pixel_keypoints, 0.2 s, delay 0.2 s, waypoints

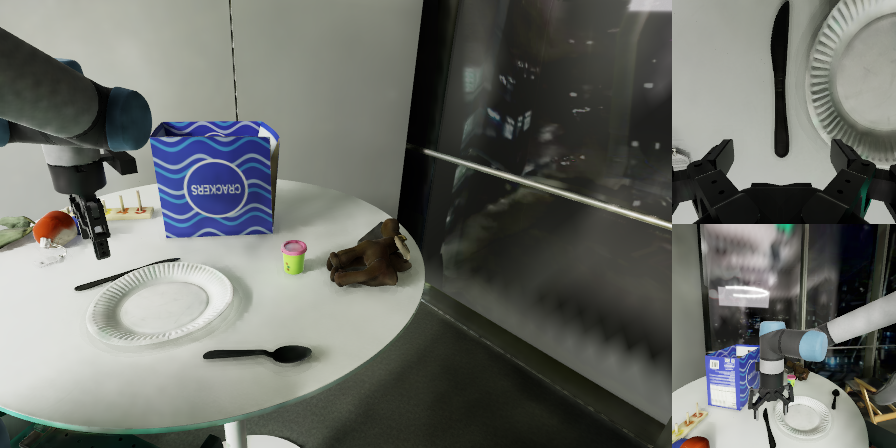R -425 36 705, -5 90 43, 67 35 -65, 85. Camera 438, 5 -90 -43

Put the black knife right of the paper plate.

R245438500253517500269551500
